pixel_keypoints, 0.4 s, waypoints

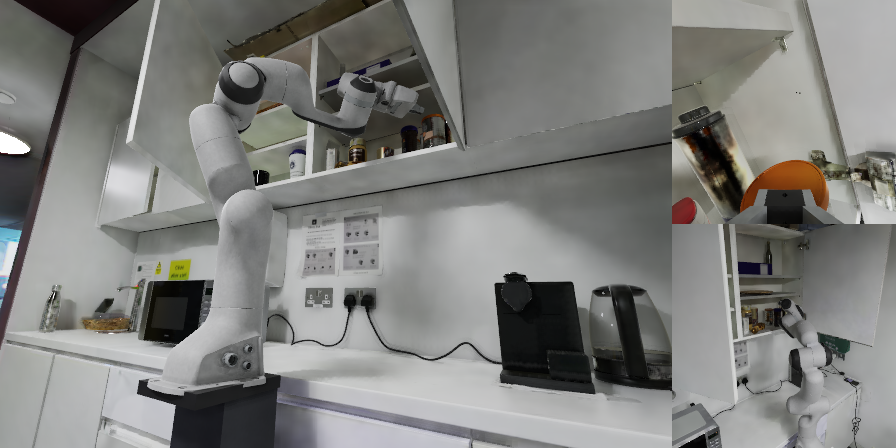R 287 -387 1113, 95 31 5, 2 8 -100, 0. Camera 158, 3 -97 25

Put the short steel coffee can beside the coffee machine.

R549323446578349473582344474
